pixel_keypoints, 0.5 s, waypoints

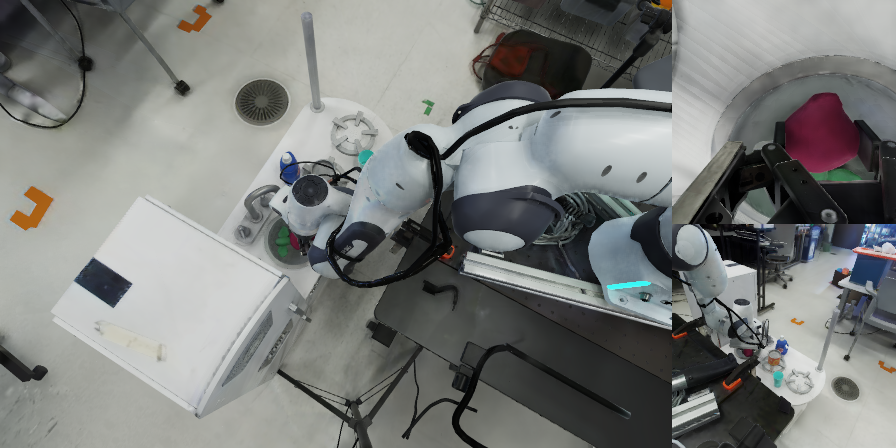R -92 37 1095, -12 30 95, 16 95 -28, 53. Camera 1060, 0 -28 -96

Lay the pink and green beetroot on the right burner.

R472434358487437372492474373
